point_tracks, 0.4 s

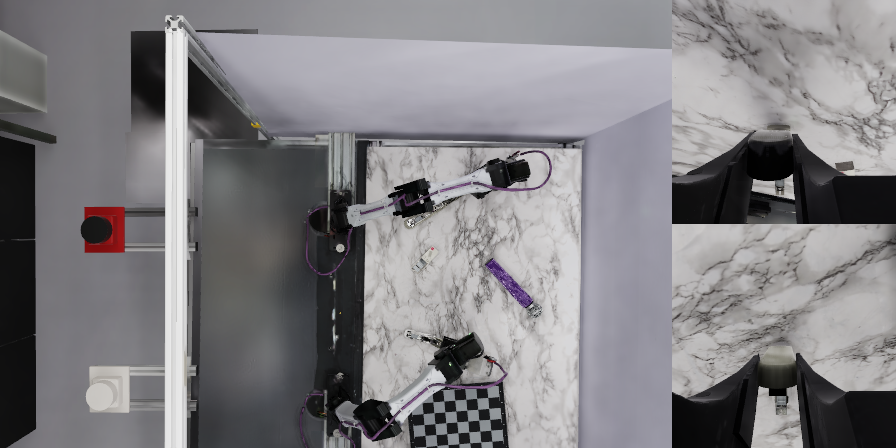R 359 391 1885, 40 11 91, -24 97 -1, 28. L 430 -118 1899, 6 -2 100, 53 85 -2, 27. Camera 1995, -3 0 -100
0: (441.3, 351.8, 1.776)
1: (452.1, 341.0, 1.886)
2: (448.5, 355.9, 1.885)
10: (478.8, 184.9, 1.779)
11: (475.9, 193.1, 1.899)
12: (467.9, 180.4, 1.900)

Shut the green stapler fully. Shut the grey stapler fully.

0: (433.4, 350.5, 1.765)
1: (449.0, 343.1, 1.868)
2: (446.2, 354.6, 1.867)
10: (475.6, 187.5, 1.760)
11: (474.1, 192.2, 1.879)
12: (468.1, 182.7, 1.879)
